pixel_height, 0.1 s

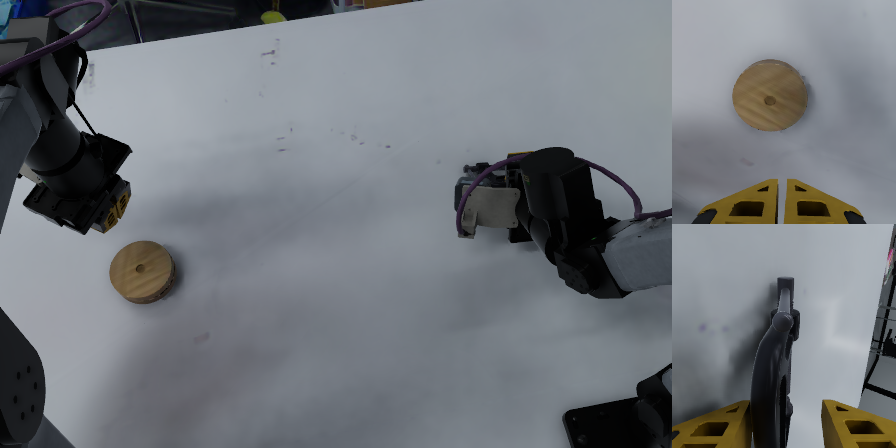R 242 770 452, -9 59 80, -6 -81 59, 31. L -254 656 339, 8 100 1, 45 -4 89, 0. Camera 806, 0 90 44, 100 0 0

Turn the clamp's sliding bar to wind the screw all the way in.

R514176036500500499501 L110213149500500500500
